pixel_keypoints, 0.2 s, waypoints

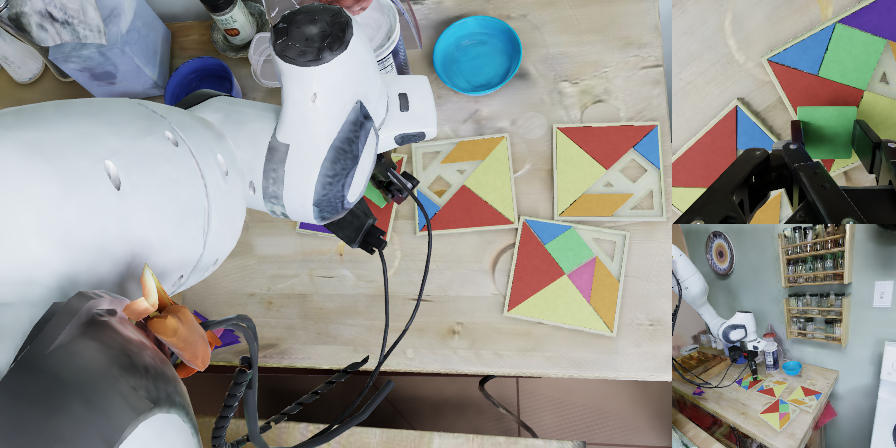R 54 -51 872, 22 30 93, -74 -57 36, 41. Camera 856, -23 -29 -93

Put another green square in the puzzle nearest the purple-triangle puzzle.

R558373498587447500557414497
